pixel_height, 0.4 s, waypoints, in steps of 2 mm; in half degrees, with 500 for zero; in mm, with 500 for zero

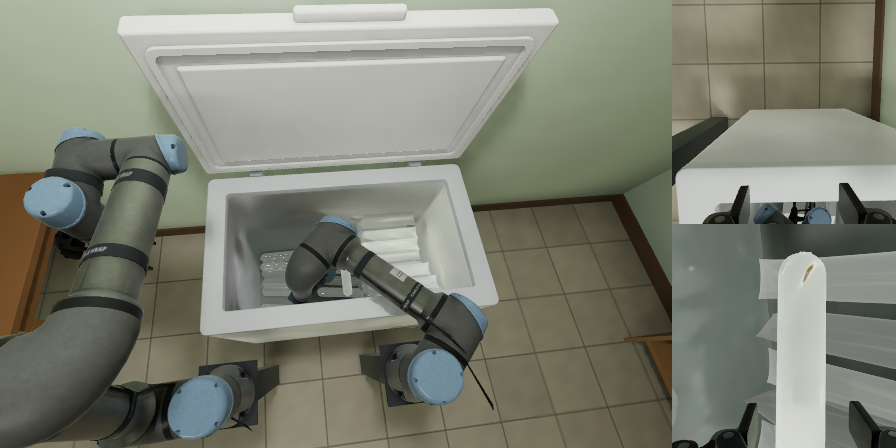R 91 1540 395, 58 81 6, -82 58 -1, 64. L -434 778 228, 0 100 0, -10 0 99, 64. Camera 1688, 5 92 39, 100 -5 0

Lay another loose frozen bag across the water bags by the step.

R337255141514531507499 L149256455500500500499
